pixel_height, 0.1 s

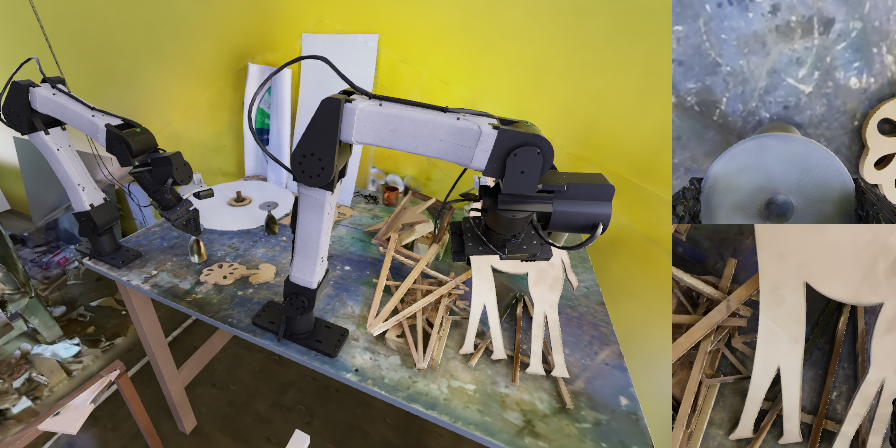R 271 335 470, 26 82 52, 96 -18 -20, 93. L -375 438 734, 26 94 23, 71 -2 -71, 59. Camera 535, 0 50 87, 100 0 0

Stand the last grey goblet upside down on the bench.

R492256200500500500501 L189229094501501503488
